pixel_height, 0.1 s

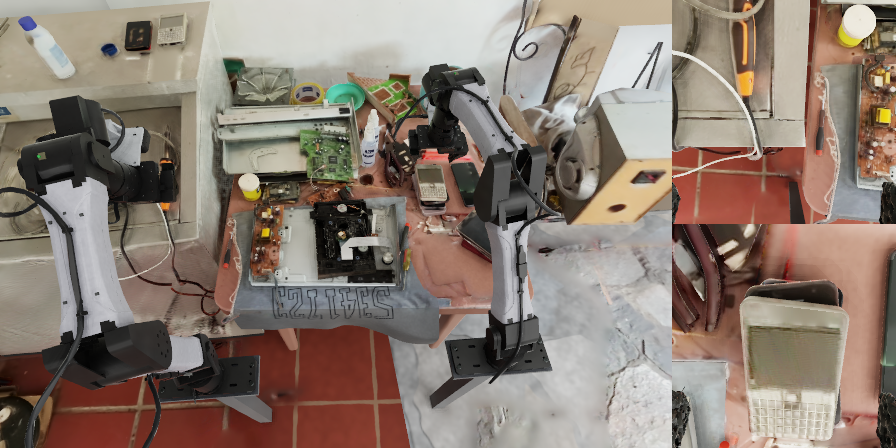R 224 775 671, -1 99 10, 100 1 1, 88. L -357 585 439, -4 88 48, 100 0 8, 94. Camera 895, -2 85 53, 100 2 0

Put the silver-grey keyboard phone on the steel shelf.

R434158120499501499501 L149190310
